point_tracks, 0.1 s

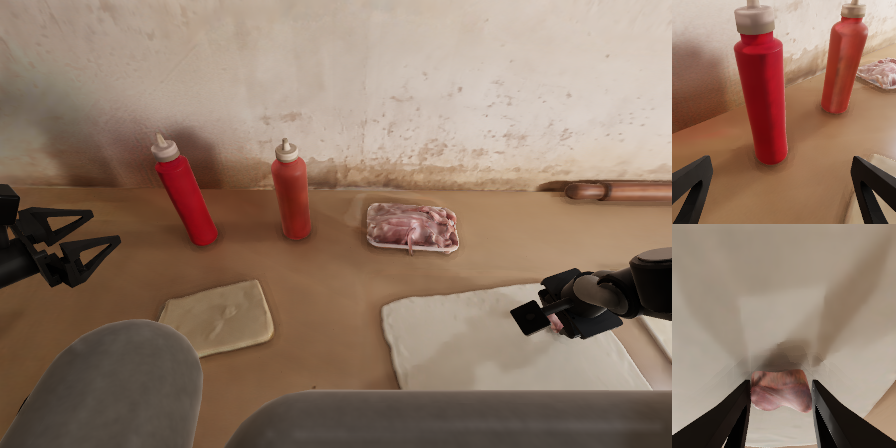R 399 172 596, 14 57 81, -28 -76 59, 38. L -384 7 535, 60 -41 68, 78 45 -42, 89. Base. Camera 573, 0 -70 -72
0: (590.3, 292.7, 0.499)
1: (569.2, 335.4, 0.579)
2: (547.4, 305.2, 0.613)
10: (1.8, 265.3, 0.453)
11: (115.0, 244.7, 0.512)
12: (82.5, 213.7, 0.558)
base: (0.000, 0.000, 0.000)

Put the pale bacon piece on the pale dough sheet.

0: (590.9, 292.7, 0.499)
1: (570.1, 335.6, 0.579)
2: (548.0, 305.0, 0.613)
10: (1.9, 265.5, 0.453)
11: (115.0, 244.8, 0.512)
12: (82.4, 213.8, 0.558)
